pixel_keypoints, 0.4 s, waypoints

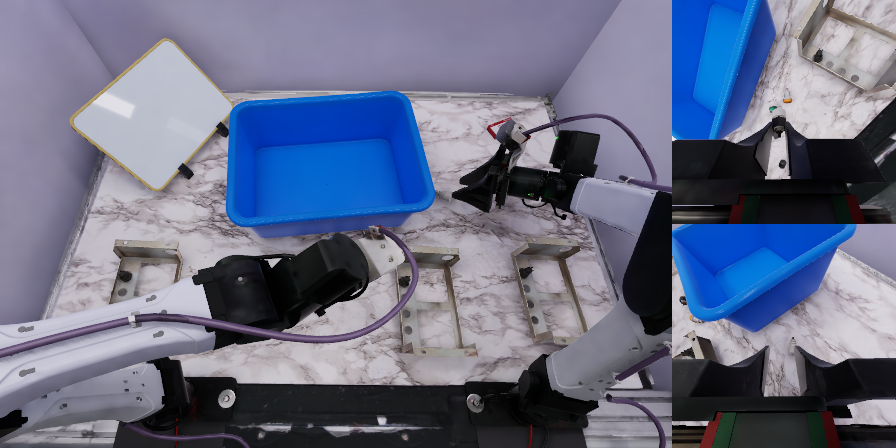R 263 -80 755, -85 -24 47, 49 -70 52, 42. L -5 82 601, 44 -15 89, 52 85 -12, 21. Camera 715, 1 -47 -89

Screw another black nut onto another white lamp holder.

R690465523624460530633432518 L474661562493589554482584545
